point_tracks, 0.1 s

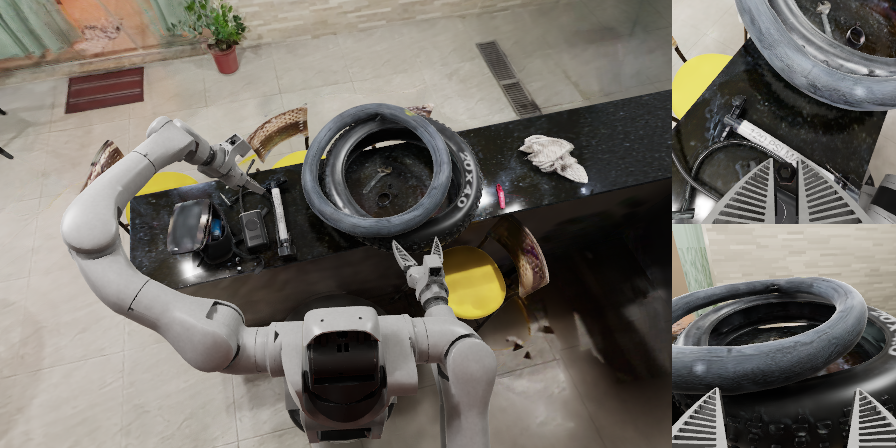R 243 57 1188, -7 -64 77, 100 -7 3, 118. L -243 -113 1210, 38 26 89, 68 57 -46, 20. Camera 1231, -1 -46 -89
0: (424.5, 271.0, 1.096)
1: (392.6, 244.1, 1.186)
2: (437.1, 240.9, 1.190)
10: (234.9, 173.6, 1.104)
11: (262.2, 191.4, 1.201)
12: (254.7, 184.7, 1.220)

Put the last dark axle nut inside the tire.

10: (245.6, 167.8, 1.104)
11: (271.7, 185.6, 1.202)
12: (264.8, 179.3, 1.219)
